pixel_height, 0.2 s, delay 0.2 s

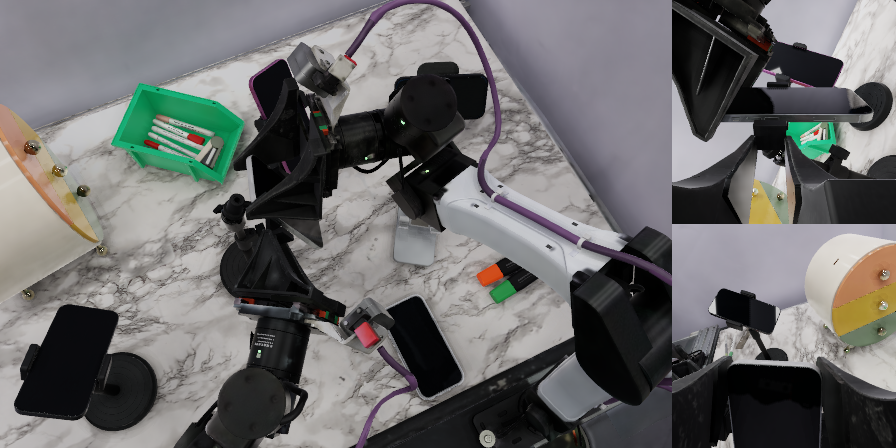R -89 543 244, -96 -12 -27, -29 29 91, 70. L -61 583 185, 20 0 98, 48 87 -10, 22. Camera 853, 1 94 34, 100 -1 0

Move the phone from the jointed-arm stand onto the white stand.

R259153320495492509460 L290244290507507496478
